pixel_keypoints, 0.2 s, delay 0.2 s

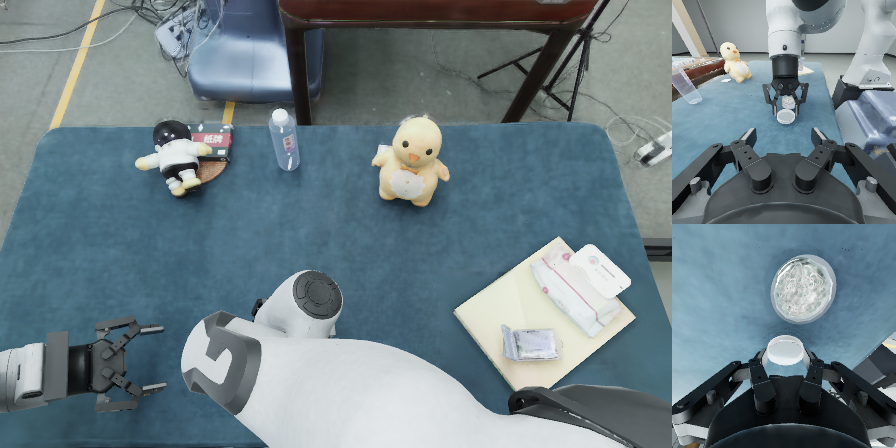R -151 235 783, -39 44 81, 21 90 -39, 56. L -300 228 696, 87 0 50, 22 90 -37, 85. Camera 851, 0 -39 -92

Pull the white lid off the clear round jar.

R437657518419665505420693524 L239716485323750484321650490
